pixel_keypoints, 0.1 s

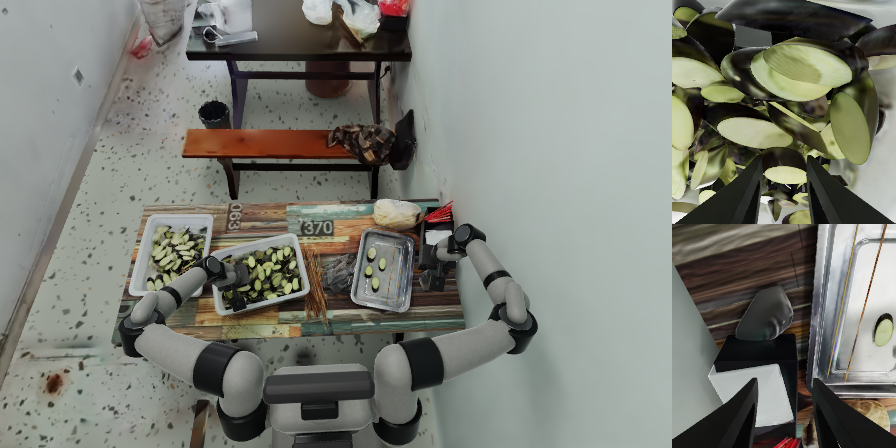R 313 136 1230, 0 43 90, -98 -18 9, 35. L -339 203 1302, -6 35 93, -94 28 -17, 28. Camera 1310, 1 -51 -86

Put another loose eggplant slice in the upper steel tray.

R605543500606565500587560500 L395575498396589499407585498
